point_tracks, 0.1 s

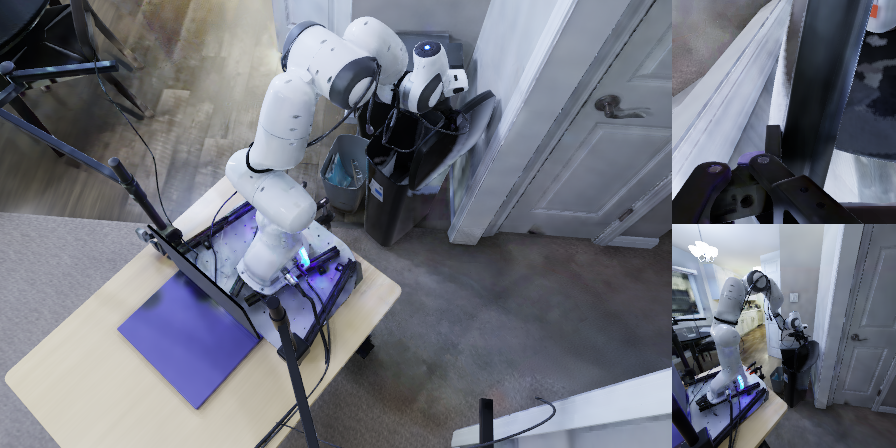R 341 -322 1542, 30 37 88, -72 -51 47, 66. Camera 1360, 0 -45 -90
0: (438.6, 100.3, 1.437)
1: (454.3, 128.5, 1.522)
2: (432.0, 117.3, 1.563)

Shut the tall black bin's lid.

0: (425.4, 91.9, 1.473)
1: (443.6, 118.9, 1.552)
2: (424.2, 111.7, 1.593)
